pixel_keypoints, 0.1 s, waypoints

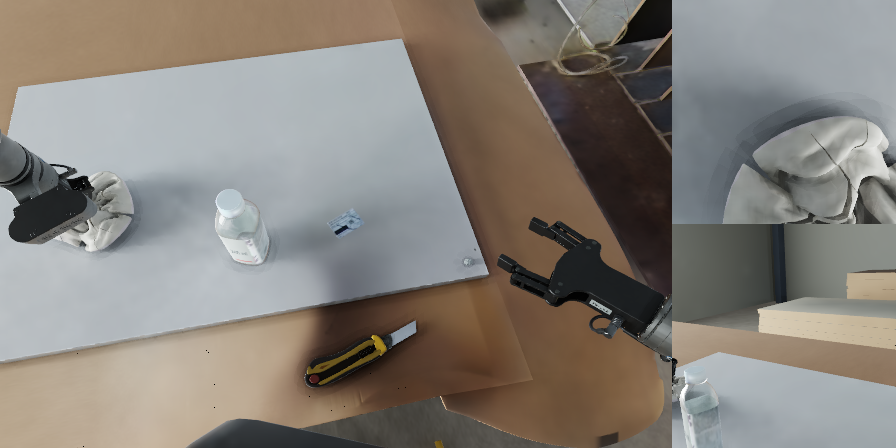R 228 27 490, -69 -49 54, 70 -64 32, 62. L -453 -36 721, -16 19 97, -84 50 -24, 10. Camera 708, 0 -45 -89

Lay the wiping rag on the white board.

R795622500668569499707499501 L205432480236468485248459482
